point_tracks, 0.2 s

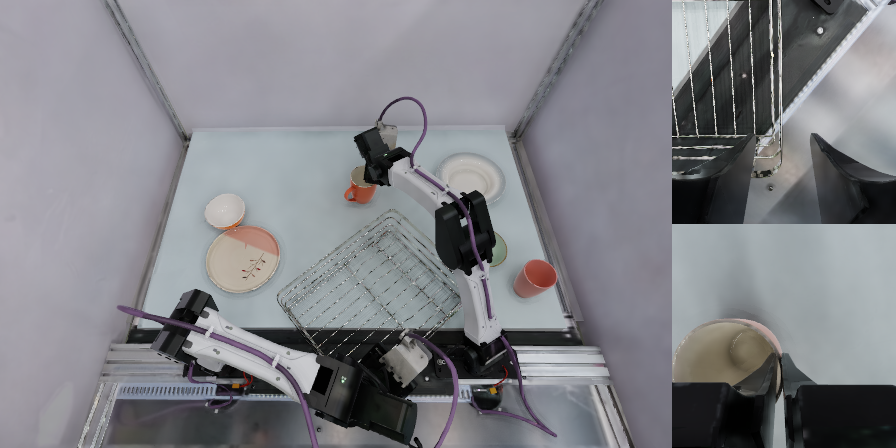R 121 -138 1081, 12 -20 97, 99 14 -9, 5. L 89 313 728, 49 6 87, 64 66 -41, 46. Camera 955, -2 -52 -86
0: (376.9, 180.4, 0.964)
1: (373.3, 176.3, 1.082)
2: (381.6, 177.4, 1.080)
10: (353.8, 404.3, 0.624)
11: (392.7, 396.5, 0.715)
12: (369.9, 368.8, 0.742)

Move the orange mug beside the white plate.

0: (376.3, 179.6, 0.964)
1: (373.2, 175.1, 1.082)
2: (380.0, 176.1, 1.080)
10: (353.8, 404.2, 0.624)
11: (392.7, 396.3, 0.715)
12: (369.9, 368.7, 0.742)
